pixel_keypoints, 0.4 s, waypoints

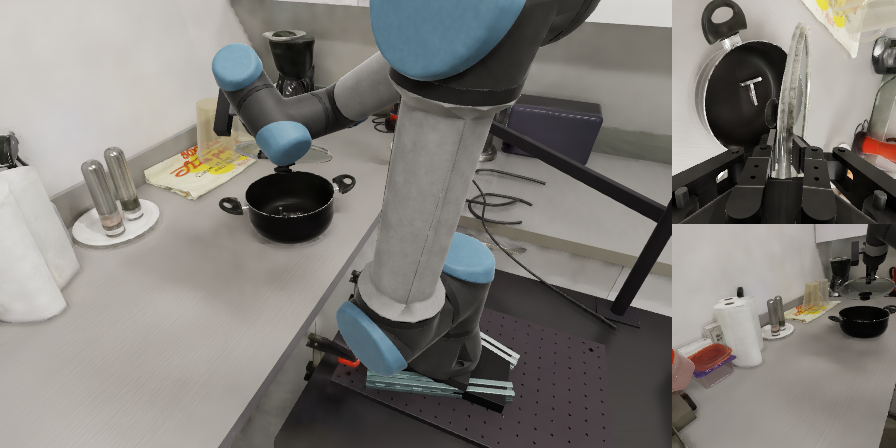R -138 -176 910, 6 24 97, 7 -97 23, 10. Camera 675, 0 -82 -58

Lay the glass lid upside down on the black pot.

R426420543440429545440417535
